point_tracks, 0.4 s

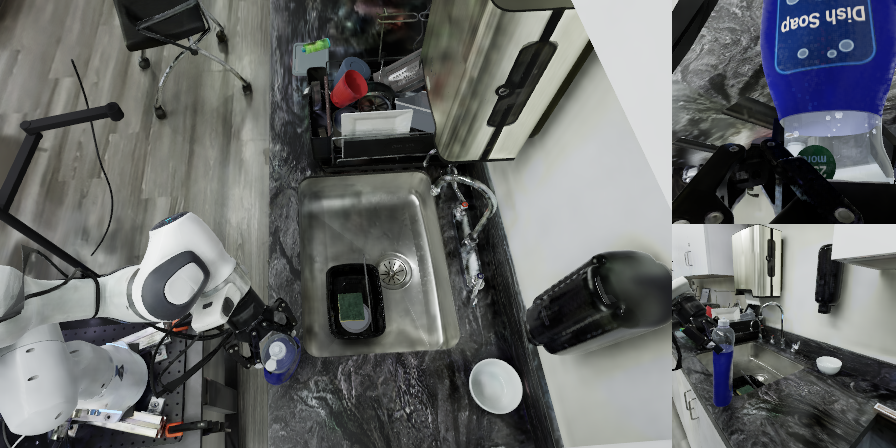R -106 261 846, 49 78 40, 72 -62 31, 64. Camera 1085, -1 -45 -89
0: (246.9, 314.3, 0.798)
1: (265.4, 372.0, 0.833)
2: (297.9, 341.7, 0.859)

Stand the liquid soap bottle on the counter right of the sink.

0: (280.9, 306.1, 0.769)
1: (314.0, 351.8, 0.818)
2: (327.5, 332.0, 0.834)
